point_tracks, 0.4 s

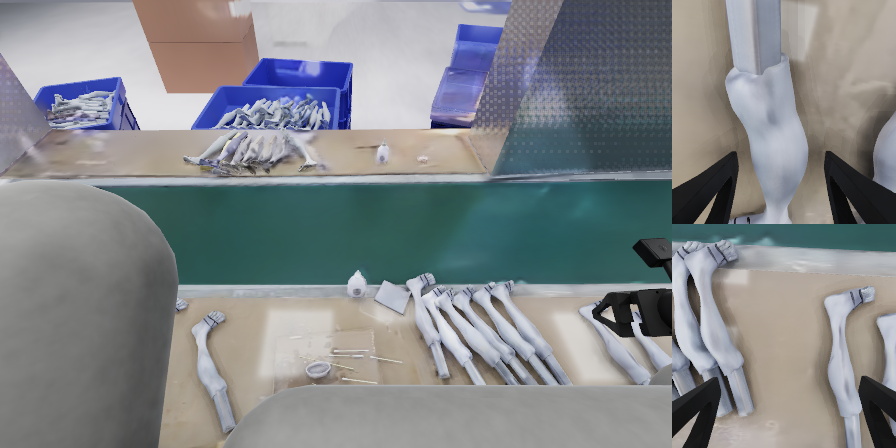R 494 152 569, -2 28 96, 100 -5 4, 88. L -498 258 653, 2 73 68, 98 -15 13, 54. Base. Camera 676, 0 -69 -72
0: (699.3, 310.7, 0.454)
1: (593.6, 314.8, 0.567)
2: (654.4, 310.6, 0.571)
10: (45.2, 322.6, 0.571)
11: (103.1, 351.4, 0.658)
12: (62.4, 358.9, 0.648)
base: (0.000, 0.000, 0.000)

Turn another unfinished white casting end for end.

0: (699.3, 310.8, 0.454)
1: (593.2, 314.8, 0.567)
2: (654.6, 310.6, 0.571)
10: (34.6, 310.1, 0.544)
11: (92.1, 342.1, 0.630)
12: (59.6, 347.7, 0.623)
